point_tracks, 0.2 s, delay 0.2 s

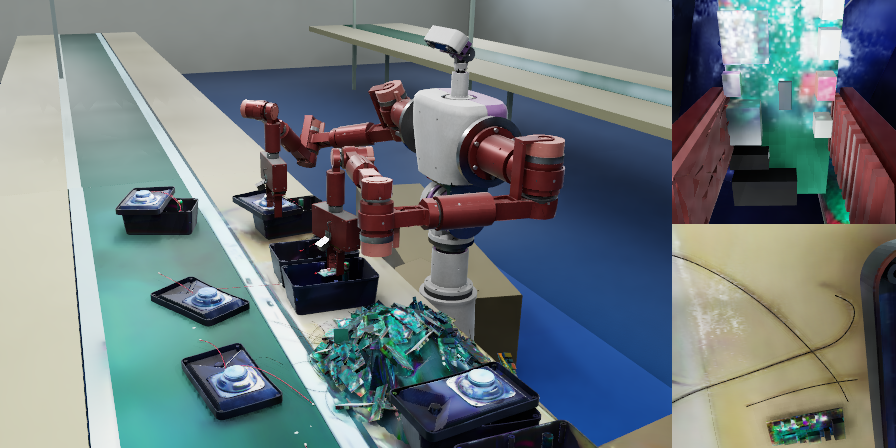R -189 -50 2274, -1 94 34, -31 -33 89, 92. L -1 115 1953, 0 94 34, -56 -28 78, 31. Camera 874, 0 -94 -34
0: (273.3, 169.9, 2.233)
1: (278.5, 213.5, 2.224)
2: (269.8, 202.2, 2.324)
10: (335.7, 224.8, 1.912)
11: (330.3, 264.6, 1.973)
12: (341.1, 271.0, 1.933)

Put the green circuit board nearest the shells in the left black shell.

10: (334.2, 234.8, 1.917)
11: (333.4, 275.9, 1.968)
12: (338.1, 278.3, 1.953)
